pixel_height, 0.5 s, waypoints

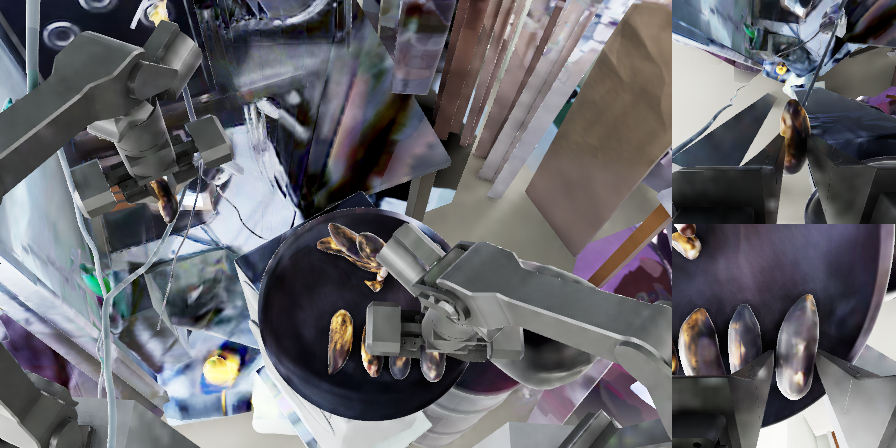R 128 795 229, -4 100 2, 100 4 -5, 38. L -222 690 402, -6 100 3, 88 4 48, 17. Camera 810, 0 89 46, 100 0 0

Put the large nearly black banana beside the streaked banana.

R464326075500501500499 L164194120500500501499
